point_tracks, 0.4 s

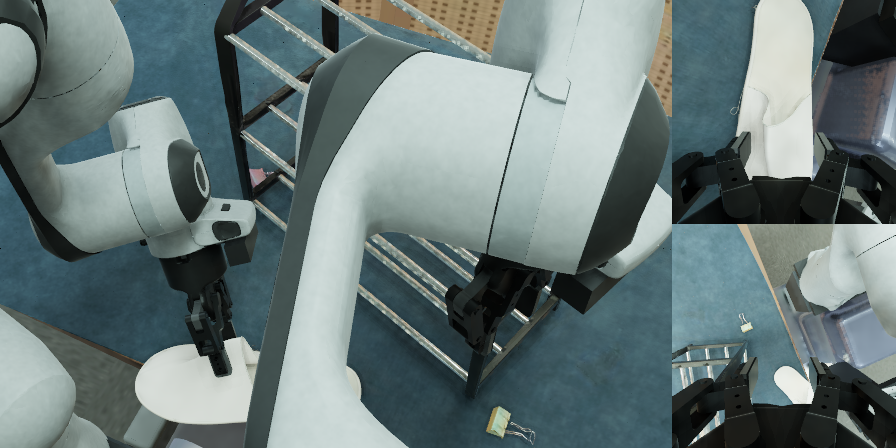R 135 75 677, 1 65 76, -73 52 -44, 47. L -140 161 1058, 24 90 37, -1 38 -92, 58. Camera 1013, 0 -56 -83
0: (528.1, 219.7, 0.586)
1: (529.4, 293.5, 0.692)
2: (475.9, 340.4, 0.663)
10: (195.8, 267.9, 1.013)
11: (220.7, 367.9, 1.022)
12: (228.7, 335.8, 1.093)

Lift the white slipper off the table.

0: (527.8, 219.6, 0.586)
1: (529.0, 293.4, 0.692)
2: (475.5, 340.5, 0.663)
10: (200.2, 269.1, 1.019)
11: (225.7, 360.2, 1.046)
12: (229.7, 344.7, 1.080)
